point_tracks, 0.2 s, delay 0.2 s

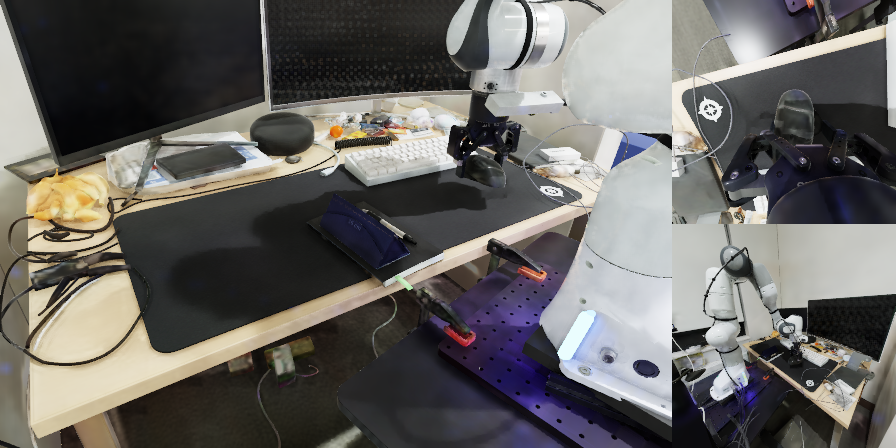R 291 -103 902, -2 88 47, -96 12 -27, 82. Camera 443, 1 -85 -52
0: (489.0, 115.3, 0.845)
1: (499.3, 171.5, 0.915)
2: (456.2, 176.0, 0.888)

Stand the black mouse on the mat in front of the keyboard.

0: (488.9, 136.9, 0.848)
1: (487.9, 191.3, 0.918)
2: (462.4, 193.9, 0.900)
